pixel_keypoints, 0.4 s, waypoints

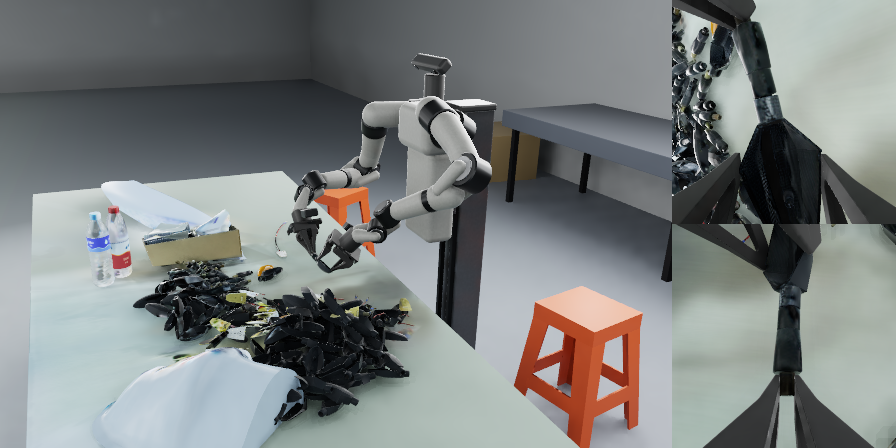R -73 83 1949, 29 89 -34, -93 18 -33, 9. L -28 113 1859, -65 60 46, 75 62 24, 49. Camera 830, 0 -94 -34

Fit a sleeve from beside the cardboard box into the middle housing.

R465487500479539499473541501 L518522498494563496488554501
